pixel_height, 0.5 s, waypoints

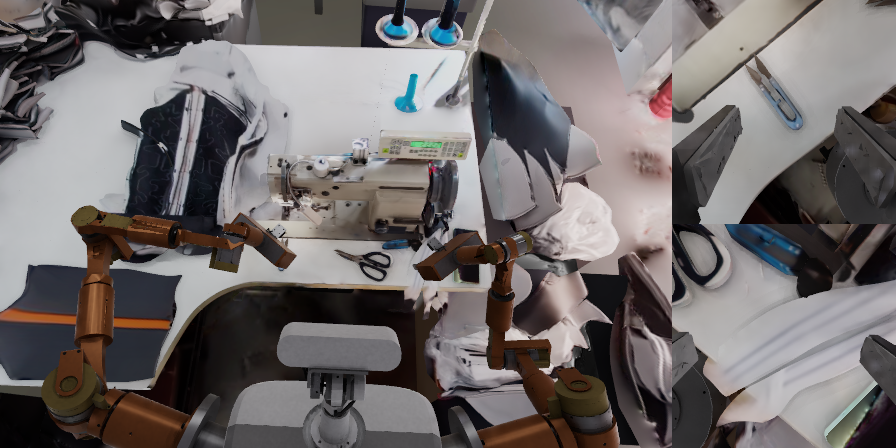R 277 1152 434, -28 91 31, 80 4 60, 84. L -135 1114 447, 21 95 25, 76 0 -65, 46. Camera 1235, 2 91 42, 100 -2 0

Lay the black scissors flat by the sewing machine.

R359249051524461521499 L277249116500500500501
